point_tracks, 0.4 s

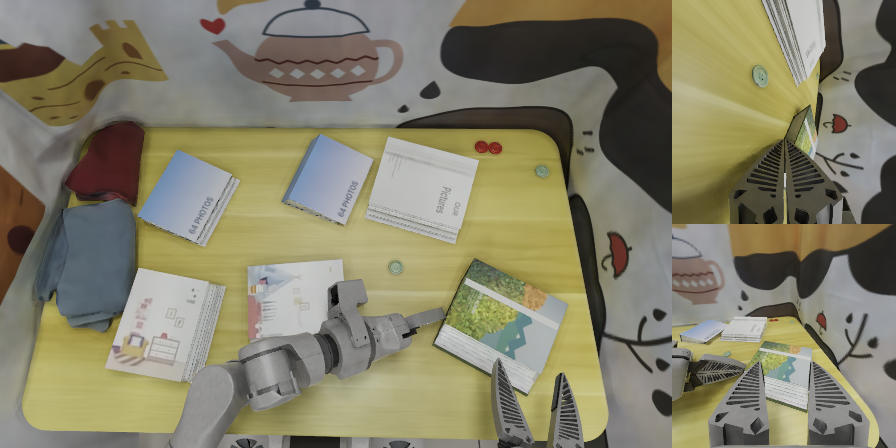R 290 228 623, 19 -65 73, 98 20 -8, 83. L 184 163 748, 82 -10 56, 47 -44 -77, 0. Camera 780, -2 -33 -94
0: (543.0, 461.9, 0.535)
1: (494.7, 368.1, 0.627)
2: (564.5, 384.1, 0.619)
10: (388.2, 330.8, 0.680)
11: (442.0, 313.0, 0.740)
12: (434.7, 316.0, 0.755)

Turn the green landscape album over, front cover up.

0: (545.8, 460.7, 0.533)
1: (496.9, 366.1, 0.624)
2: (568.6, 382.4, 0.615)
10: (404.8, 333.2, 0.677)
11: (457.4, 314.8, 0.737)
12: (449.8, 317.8, 0.752)
